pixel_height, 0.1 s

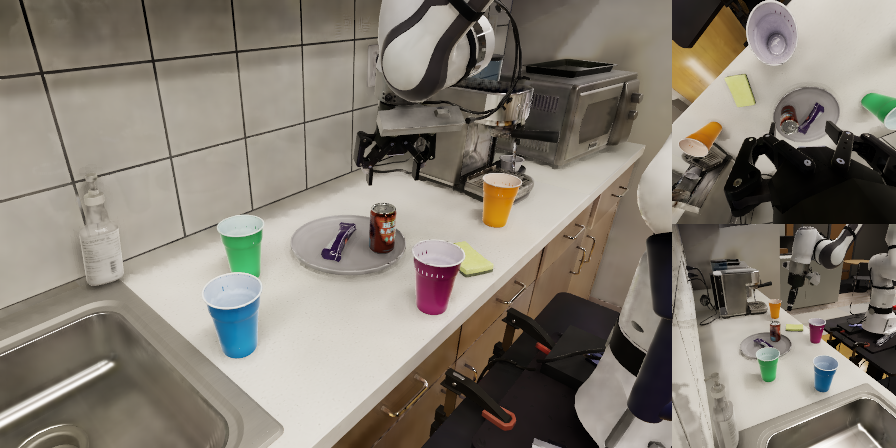R 108 322 807, 0 98 19, -98 4 -20, 86. Camera 654, 0 46 89, 100 0 0

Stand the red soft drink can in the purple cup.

R388186304503513501500
